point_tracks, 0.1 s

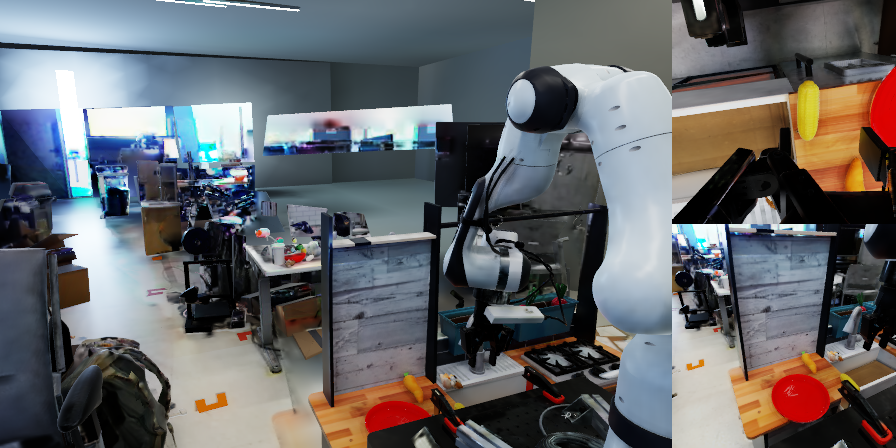R 374 353 1061, -8 98 17, -97 -4 -24, 55. Camera 763, 0 -98 -22
0: (489.1, 318.0, 1.040)
1: (495.1, 361.8, 1.070)
2: (469.3, 363.0, 1.051)

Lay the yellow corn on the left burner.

0: (479.5, 333.2, 1.063)
1: (487.2, 374.4, 1.095)
2: (461.4, 376.7, 1.079)
